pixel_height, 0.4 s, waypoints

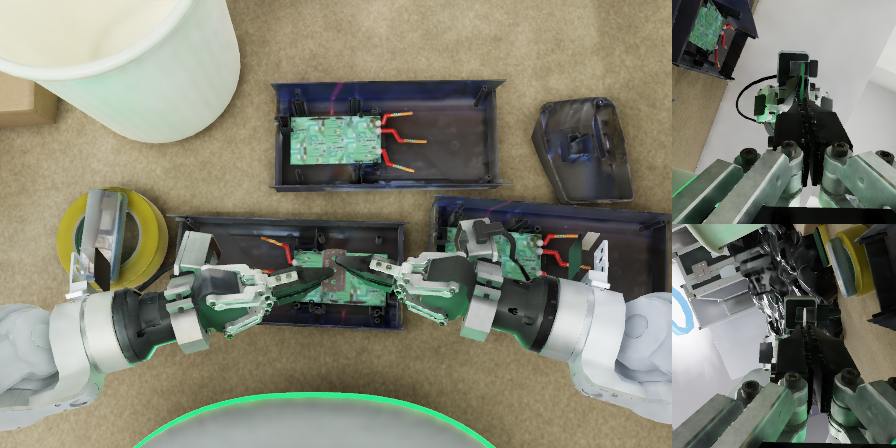R -14 549 64, -96 11 26, 0 93 -37, 0. L -35 544 52, 96 10 25, 0 -93 37, 0. Camera 713, -4 98 18, 100 4 0

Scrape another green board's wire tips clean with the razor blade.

R345263165500500501500 L323276167500500500519
